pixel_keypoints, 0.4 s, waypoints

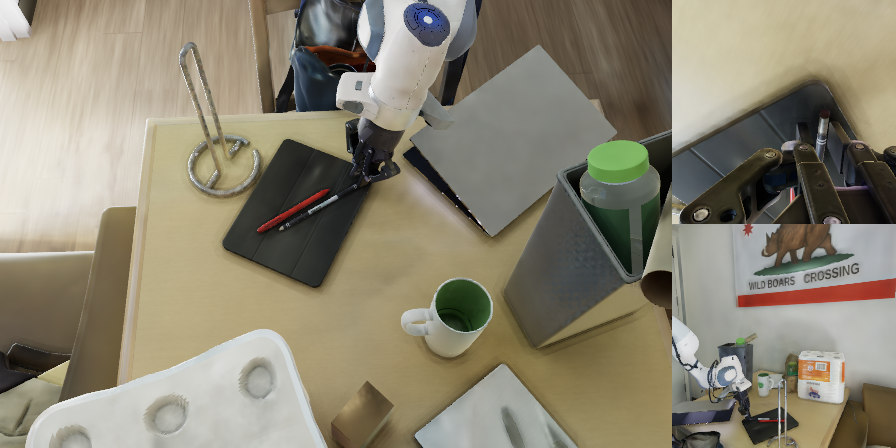R 45 -87 1103, -23 55 80, 54 76 -36, 19. Camera 974, 0 -46 -89

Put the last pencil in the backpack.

R544367507520422505532446504
